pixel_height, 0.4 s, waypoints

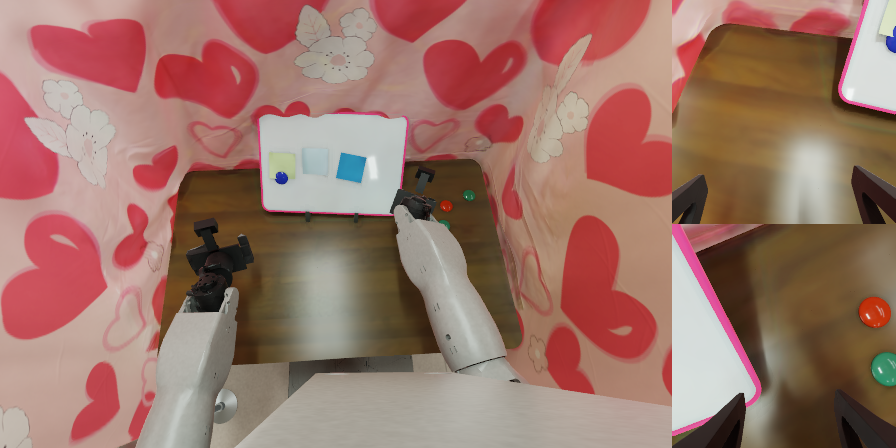R 213 844 393, 21 83 52, 93 0 -37, 54. L -275 772 252, -20 66 72, 97 1 26, 89. Base. Head 0 69. Camera 958, 0 93 37, 100 0 0

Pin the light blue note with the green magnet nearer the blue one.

R452222050485528510501 L224243186500500500501 B500500500
